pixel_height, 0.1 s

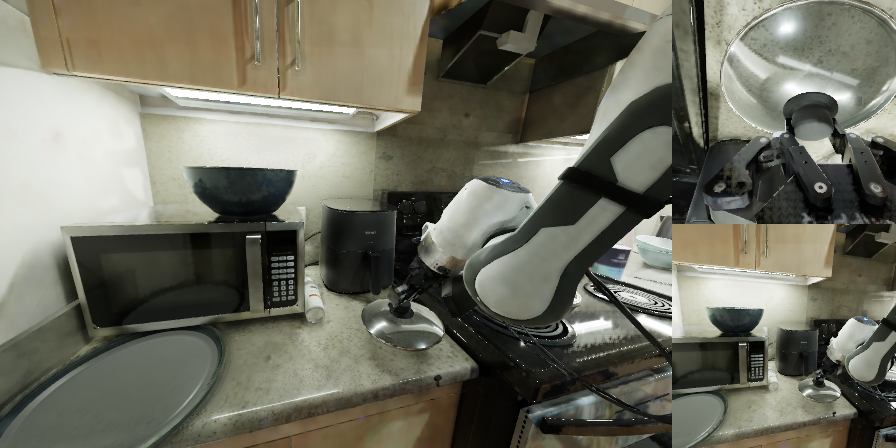R 164 297 468, -24 87 44, -84 3 -53, 41. Camera 335, 1 21 98, 100 -3 0

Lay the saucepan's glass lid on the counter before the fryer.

R396308020502500502459
